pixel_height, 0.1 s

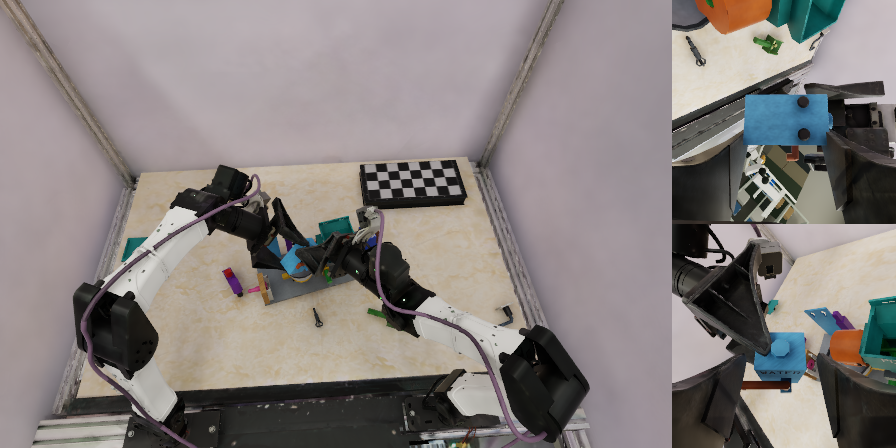R -51 727 430, -73 6 68, 54 67 52, 74. L -96 738 429, 75 66 5, 61 -72 33, 76. Camera 983, 0 83 56, 100 0 0

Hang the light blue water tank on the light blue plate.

R313249256500500500460 L293252244500500500459
